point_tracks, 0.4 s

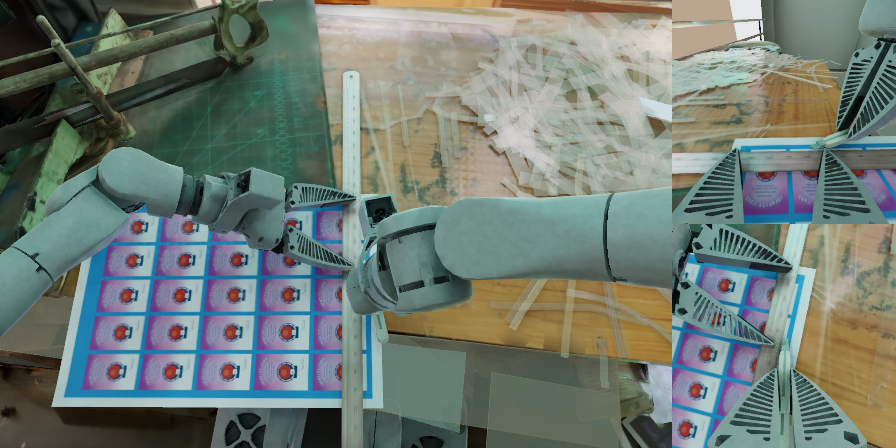R 54 98 786, -6 21 98, 98 -19 10, 14. L 17 12 840, 88 20 43, -3 93 -38, 103. Camera 802, -4 -39 -92
0: (385.0, 282.1, 0.669)
1: (361.4, 292.7, 0.785)
2: (383.8, 288.0, 0.788)
10: (276.7, 215.8, 0.788)
11: (345.9, 269.0, 0.817)
12: (347.7, 196.5, 0.864)

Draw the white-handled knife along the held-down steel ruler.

0: (384.8, 296.2, 0.662)
1: (365.5, 303.3, 0.778)
2: (378.7, 300.4, 0.780)
10: (276.1, 218.3, 0.793)
11: (344.8, 271.1, 0.822)
12: (346.3, 199.4, 0.869)
